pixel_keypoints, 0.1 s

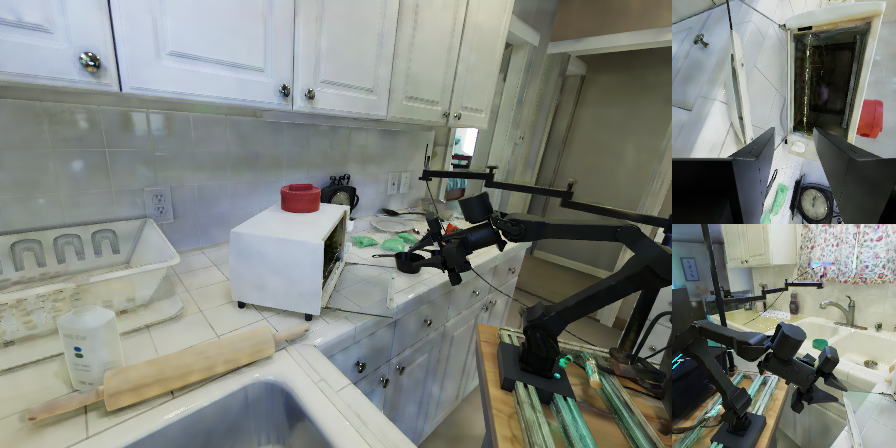R 203 85 779, -89 34 32, -40 -90 -16, 35. Camera 446, 6 -95 -31

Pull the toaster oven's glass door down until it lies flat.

done
